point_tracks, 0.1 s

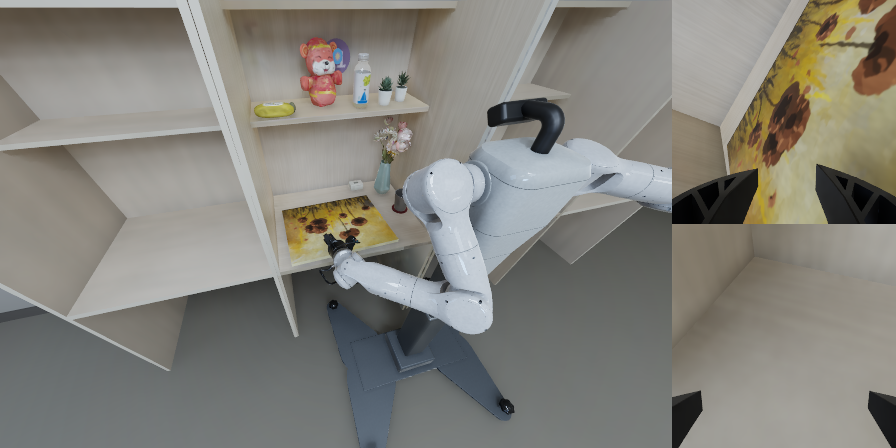R 741 -201 1097, -48 -2 88, 81 -40 43, 89. L -20 67 935, -27 -31 91, 59 69 41, 42. Camera 821, 0 -72 -69
0: (515.2, 179.4, 0.992)
1: (480.5, 186.9, 1.073)
2: (491.9, 179.7, 1.121)
10: (339.2, 252.1, 0.825)
11: (335.5, 244.7, 0.948)
12: (326.7, 234.9, 0.922)

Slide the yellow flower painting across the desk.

10: (341.3, 257.5, 0.826)
11: (336.6, 248.7, 0.948)
12: (328.6, 238.6, 0.920)
